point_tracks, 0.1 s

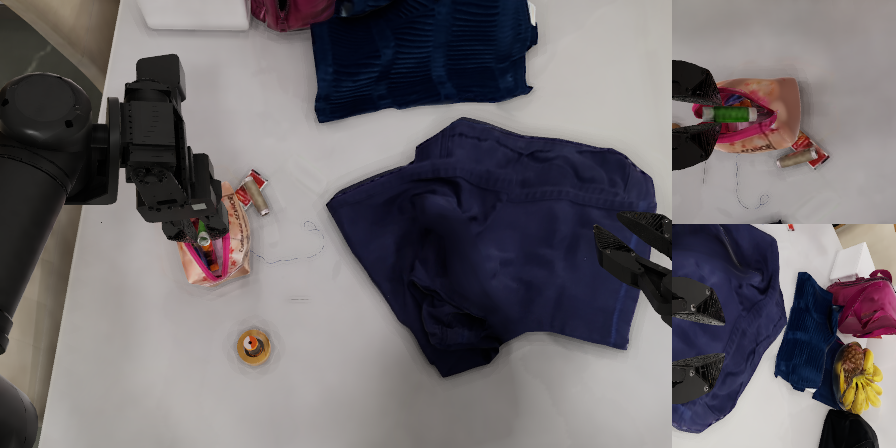R 322 2 831, -38 -50 78, 89 -43 15, 29. L -167 14 900, 4 38 92, 99 -14 1, 17. Camera 958, 0 -32 -95
0: (691.7, 284.3, 0.738)
1: (595.0, 235.3, 0.828)
2: (630.1, 216.9, 0.835)
10: (180.7, 195.4, 0.789)
11: (218.1, 233.0, 0.901)
12: (189.1, 237.0, 0.900)

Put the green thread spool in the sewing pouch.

0: (691.5, 284.6, 0.738)
1: (594.6, 235.6, 0.828)
2: (630.4, 216.9, 0.835)
10: (181.1, 196.4, 0.790)
11: (223.5, 233.2, 0.901)
12: (184.3, 238.6, 0.901)
